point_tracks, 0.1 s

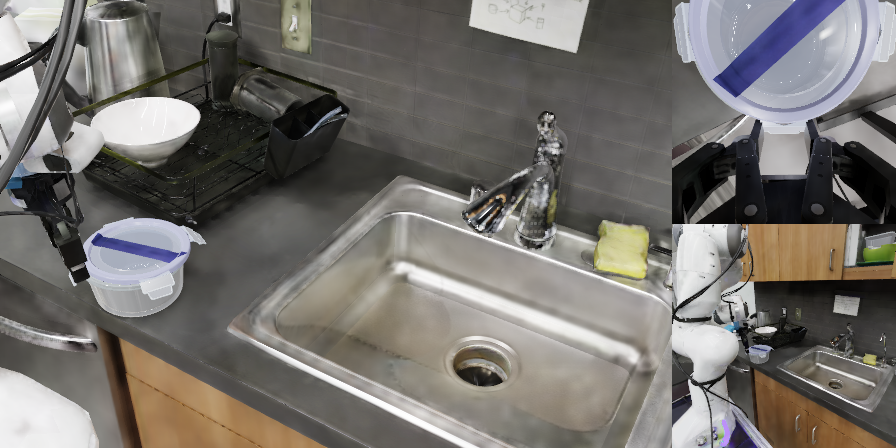R -346 54 1001, 9 79 61, 51 49 -71, 41. Camera 818, 0 -83 -56
0: (45.5, 191.1, 0.927)
1: (68.8, 253.0, 1.022)
2: (81.3, 277.2, 0.979)

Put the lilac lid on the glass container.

0: (48.5, 191.9, 0.938)
1: (74.1, 261.2, 1.018)
2: (78.7, 269.5, 1.003)
